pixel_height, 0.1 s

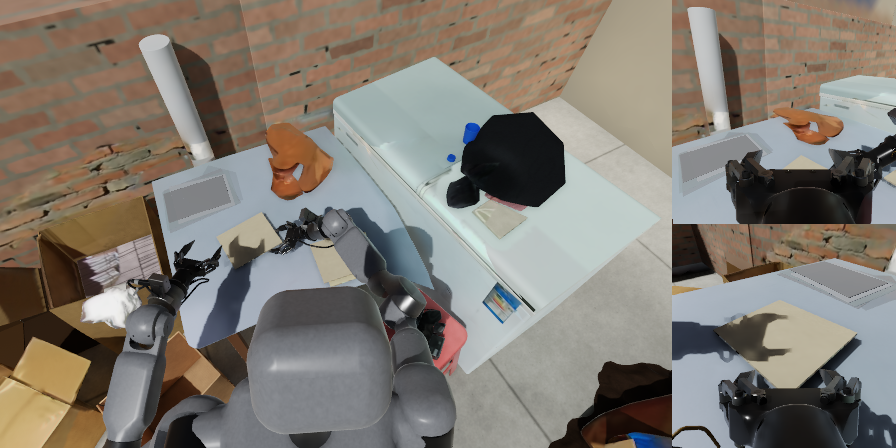R -252 1176 746, -82 56 13, 16 0 99, 88. L -402 966 605, 22 26 94, 98 -2 -22, 88. Camera 1184, -1 82 57, 100 2 0

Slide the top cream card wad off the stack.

R262245007500506500500
